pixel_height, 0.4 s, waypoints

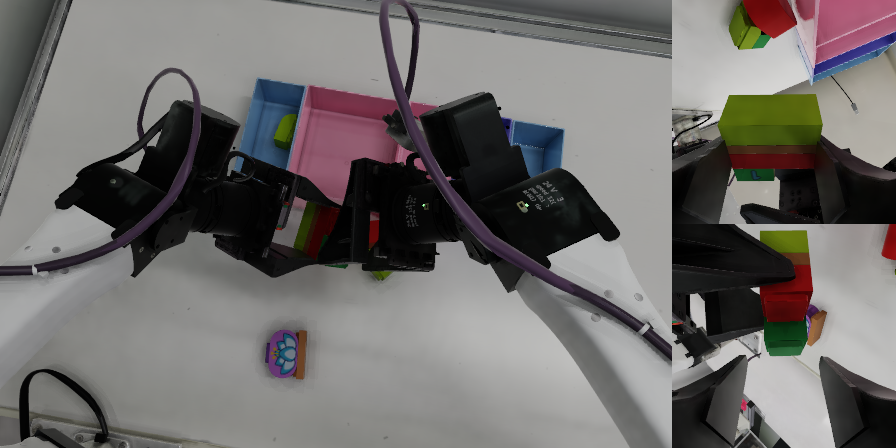R 18 560 111, -65 75 11, 76 65 3, 62. L -20 591 146, 64 76 9, 31 -36 88, 63. Camera 746, 0 97 25, 100 0 0

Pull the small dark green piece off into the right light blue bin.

R340250176499501502500 L317230156500500499459
